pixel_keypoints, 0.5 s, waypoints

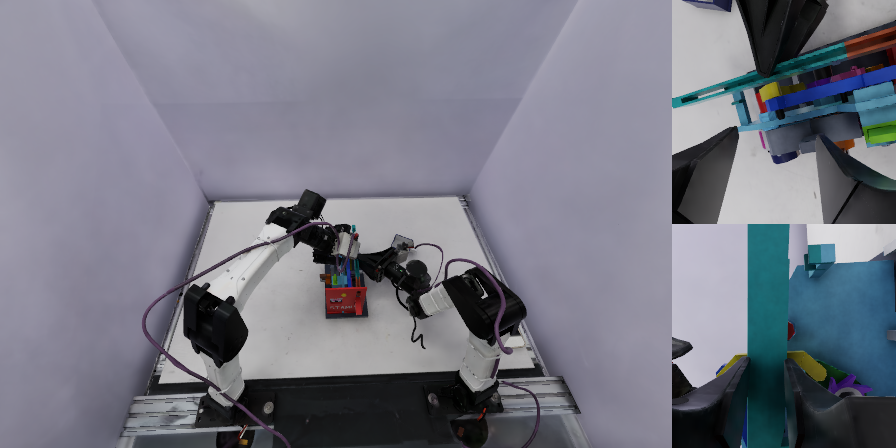R 79 113 856, -72 -51 48, 1 68 73, 26. L 11 82 783, 71 39 58, -27 92 -29, 59. Camera 878, 0 -62 -79

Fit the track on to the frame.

R553586497523548499523558491 L473519500500563498507521502
